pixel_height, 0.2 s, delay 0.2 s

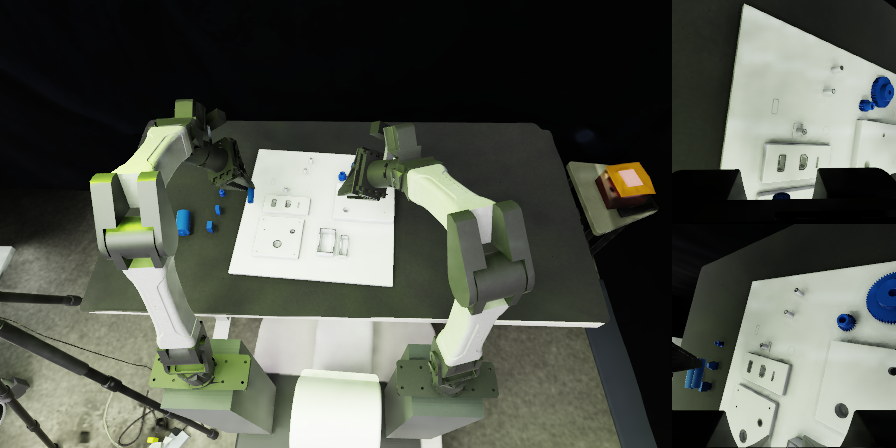R 15 762 546, -62 63 46, 76 63 17, 26. L -217 782 583, 47 82 32, 86 -51 7, 12. Camera 878, -1 85 52, 100 1 0

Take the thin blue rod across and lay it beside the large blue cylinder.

R347187097516497476501 L219185078501500529488
